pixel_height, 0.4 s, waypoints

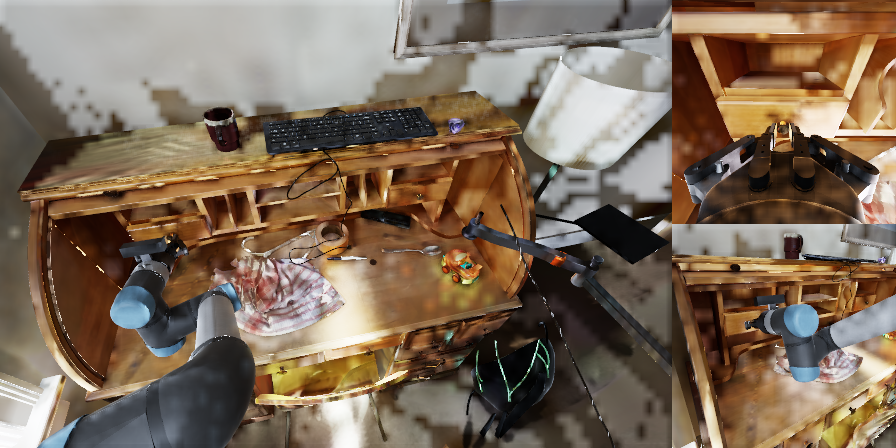R -476 684 558, -20 34 92, 98 0 22, 21. Camera 1054, 0 74 67, 100 1 0

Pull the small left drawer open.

R169241372500500500479
